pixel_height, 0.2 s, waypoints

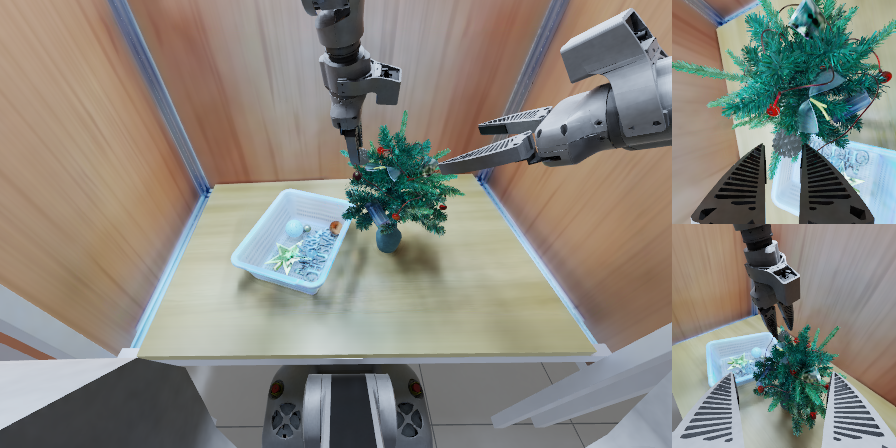R 214 228 406, -52 57 63, 69 -14 71, 119. L 48 340 591, 15 94 31, -15 33 -93, 48. Base. Head 0 45. Camera 679, -1 71 71, 100 1 0

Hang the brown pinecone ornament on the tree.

R467148451500500500500 L357152338500500500502 B500500500 E500500
